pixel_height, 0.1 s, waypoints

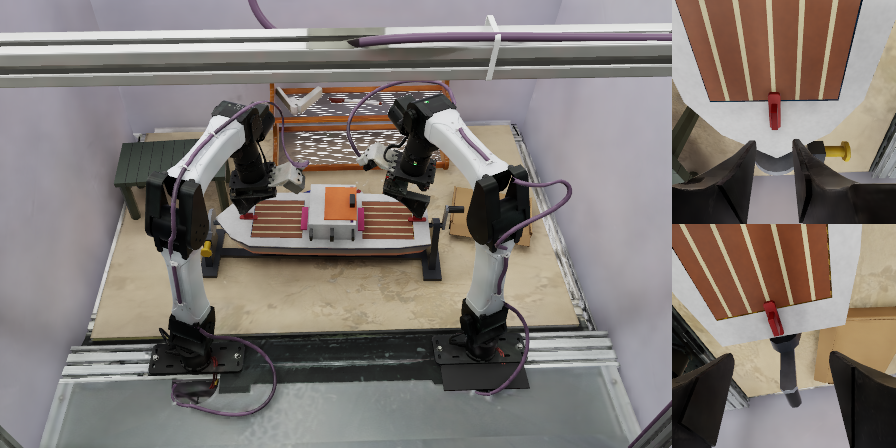R 185 973 923, -14 99 3, 23 1 97, 82. L -204 987 922, 12 99 0, -2 0 -100, 30. Camera 1172, 0 75 66, 100 0 0

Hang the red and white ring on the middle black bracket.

R412195200489547503501 L246204185500501500501
